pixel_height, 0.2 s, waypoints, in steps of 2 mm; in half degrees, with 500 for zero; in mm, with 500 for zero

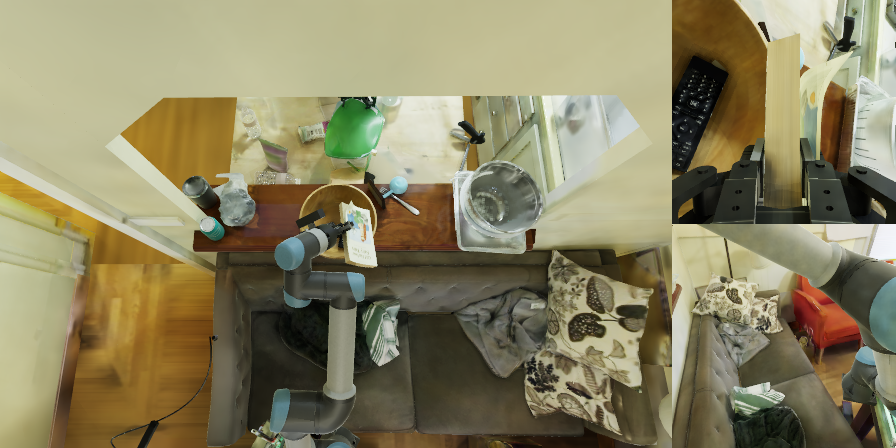R 31 1233 332, 54 70 46, 73 -67 16, 19. Camera 2268, 0 96 27, 100 0 0

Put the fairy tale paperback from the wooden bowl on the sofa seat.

R360237521498499499481
